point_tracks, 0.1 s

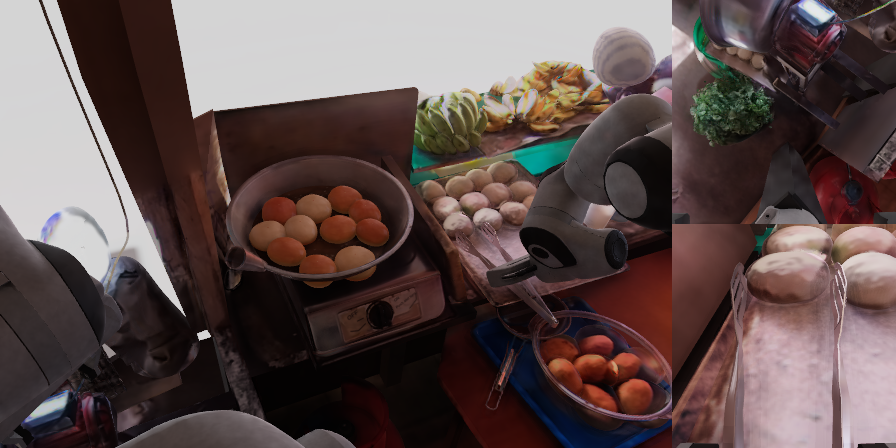R 380 94 1268, -38 18 91, 87 -28 42, 57. L -307 195 640, 1 74 68, 50 -59 64, 78. Camera 983, 0 -74 -67
0: (550.1, 260.8, 1.160)
1: (497.4, 272.8, 1.252)
2: (523.6, 261.9, 1.285)
10: (15.2, 335.4, 0.559)
11: (90.5, 368.7, 0.672)
12: (18.6, 438.7, 0.609)

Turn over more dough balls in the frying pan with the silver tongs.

0: (552.9, 265.5, 1.157)
1: (500.6, 277.3, 1.252)
2: (527.1, 266.9, 1.282)
